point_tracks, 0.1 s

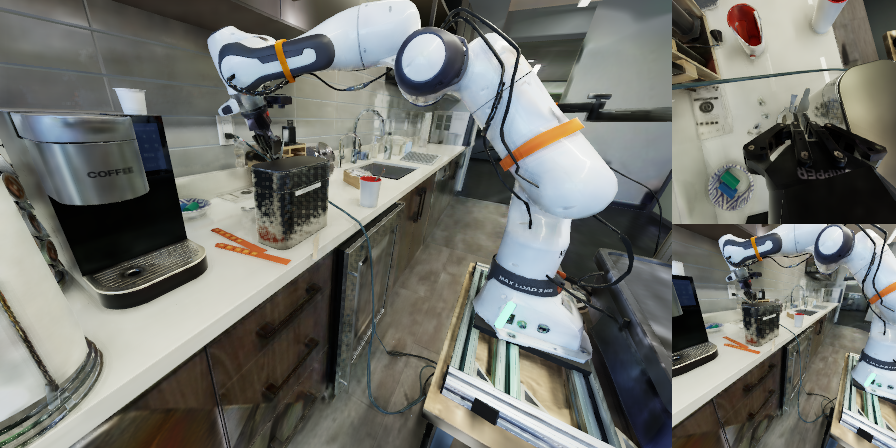R -199 -209 829, 24 73 64, 70 32 -64, 12. Camera 354, 5 -91 -40
0: (259.6, 124.2, 0.753)
1: (272.8, 159.5, 0.839)
2: (278.1, 161.1, 0.819)

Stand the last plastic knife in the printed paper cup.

0: (258.3, 133.5, 0.761)
1: (273.5, 167.0, 0.846)
2: (277.0, 168.0, 0.833)
